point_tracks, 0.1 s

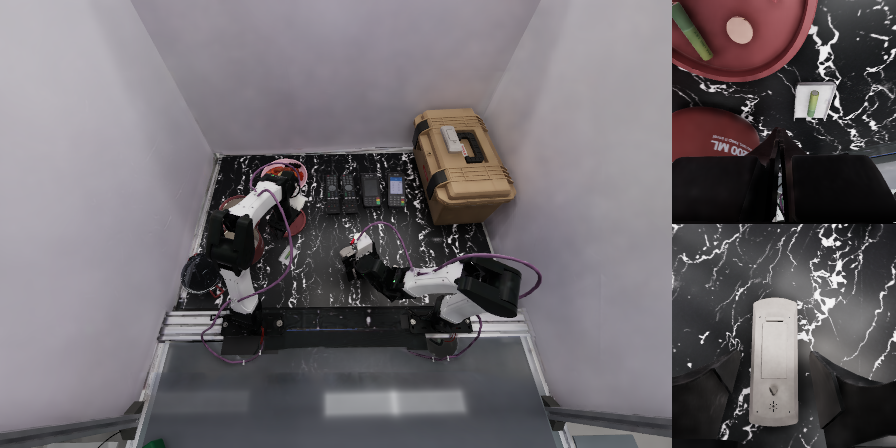R 66 129 983, -43 -39 81, 86 -45 25, 68. L -196 41 998, -1 54 84, 86 44 -27, 0. Camera 952, 0 -50 -86
0: (373.0, 279.2, 0.886)
1: (344.0, 266.6, 0.973)
2: (365.0, 254.7, 0.994)
10: (275.5, 216.9, 0.897)
11: (283.5, 236.8, 0.996)
12: (279.0, 234.3, 1.001)

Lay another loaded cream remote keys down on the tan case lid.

0: (372.3, 279.8, 0.893)
1: (343.4, 267.2, 0.979)
2: (364.3, 255.3, 1.001)
10: (275.5, 216.9, 0.897)
11: (283.5, 236.8, 0.995)
12: (279.0, 234.3, 1.001)
